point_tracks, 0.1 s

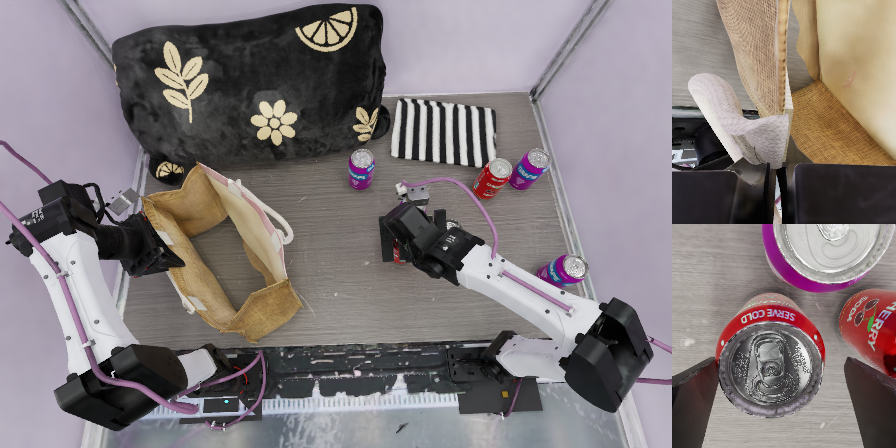R 169 45 855, -1 -22 97, 99 -12 -2, 86. L -312 73 729, 34 10 93, 79 -57 -23, 3. Camera 910, -2 -37 -93
0: (421.4, 260.3, 0.738)
1: (386.6, 246.5, 0.857)
2: (432.3, 240.9, 0.854)
10: (123.1, 260.8, 0.617)
11: (180.8, 258.1, 0.726)
12: (172.6, 264.6, 0.732)

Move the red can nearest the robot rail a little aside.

0: (417.6, 258.7, 0.750)
1: (382.8, 243.2, 0.865)
2: (426.3, 238.5, 0.866)
10: (120.1, 259.5, 0.616)
11: (176.2, 257.2, 0.727)
12: (168.7, 262.2, 0.732)
